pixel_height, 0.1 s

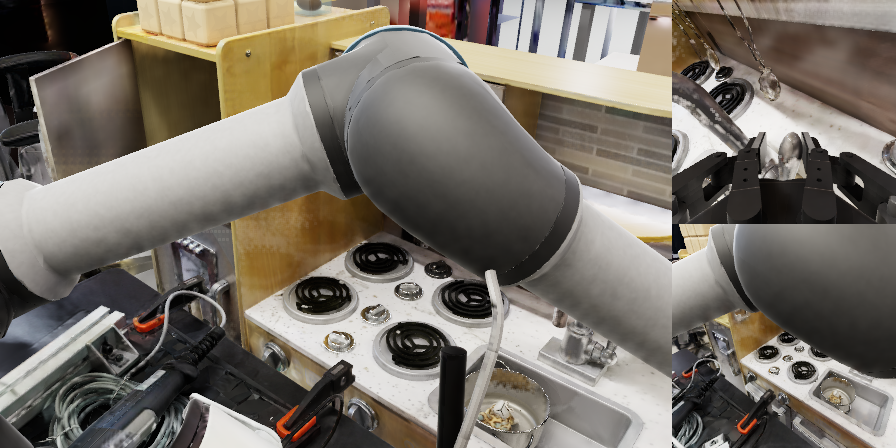R 411 570 721, -26 58 78, 94 33 7, 32. Camera 656, 0 49 87, 100 0 0

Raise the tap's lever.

R615327094505492467501
